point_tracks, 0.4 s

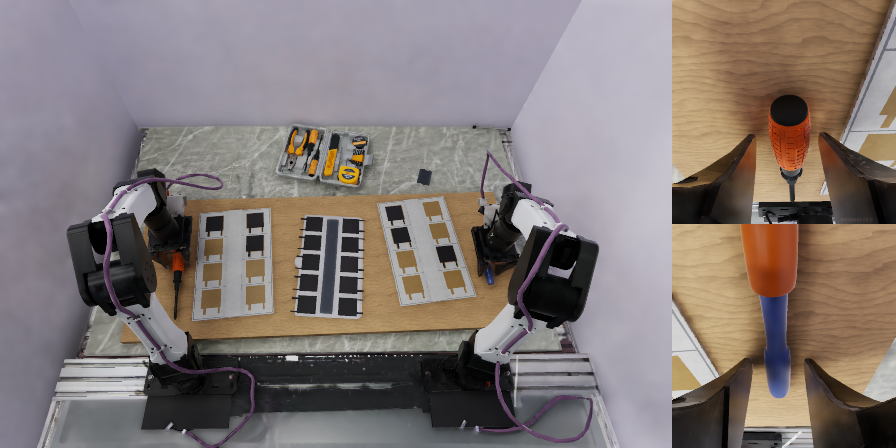R 383 114 1023, -2 47 88, 100 -3 4, 39. L -395 91 1012, -2 51 86, 99 -10 9, 47. Camera 964, 2 -50 -86
0: (506.9, 249.8, 0.916)
1: (476.7, 269.8, 1.021)
2: (499.9, 268.9, 1.024)
10: (160.5, 237.3, 0.909)
11: (191.0, 259.0, 1.015)
12: (163.4, 262.0, 1.009)

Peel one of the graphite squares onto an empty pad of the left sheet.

0: (509.5, 246.4, 0.905)
1: (478.4, 266.0, 1.011)
2: (502.7, 265.0, 1.013)
10: (157.8, 233.9, 0.898)
11: (189.3, 255.5, 1.005)
12: (160.7, 258.6, 0.999)
